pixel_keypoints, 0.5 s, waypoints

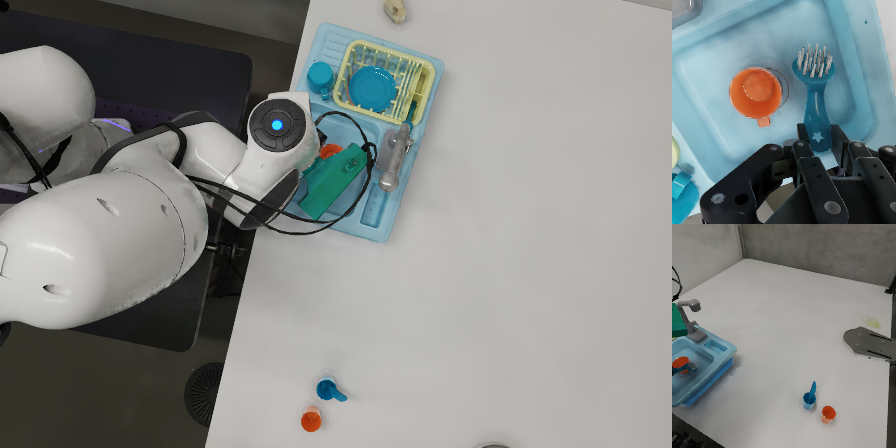R -68 -106 927, 0 4 100, -67 74 -3, 26. Camera 1053, 0 -6 -100

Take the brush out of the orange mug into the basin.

R459409559467419551460431552
